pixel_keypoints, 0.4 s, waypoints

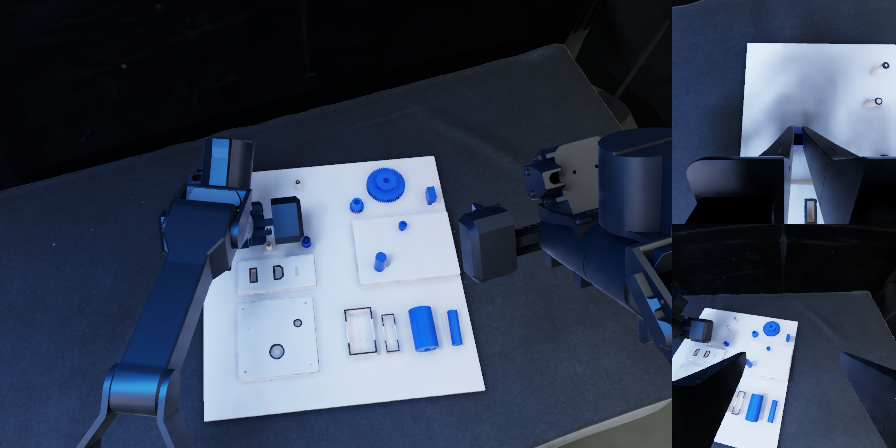R 188 -24 573, -23 -34 91, 96 -25 14, 86. L -142 3 816, -6 -2 100, 99 -11 6, 6. Camera 771, 0 -44 -90

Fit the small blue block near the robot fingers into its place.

R757532500633486499730446501 L398531463415532468402534469
